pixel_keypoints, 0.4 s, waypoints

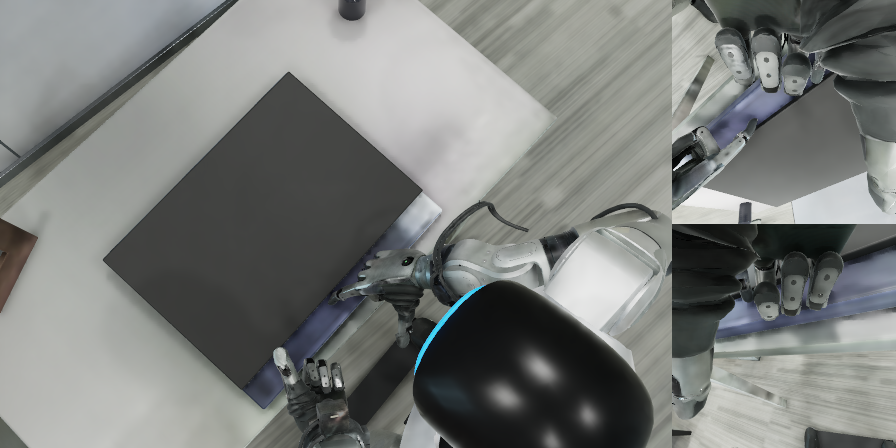R 54 123 998, -11 81 58, 84 39 -39, 84, tips -23 -53 140, -23 -166 129, 5 -87 91, 15 -92 76, 29 -94 73. L -50 152 930, -40 -91 8, -5 11 99, 86, tips -13 48 141, -14 163 132, 11 88 87, 20 92 76, 34 96 72. Camera 1763, 0 -23 -97

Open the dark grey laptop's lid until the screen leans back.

R567542516526625518593676508t500499500i500500500 L487808484444666474445680471i500499500
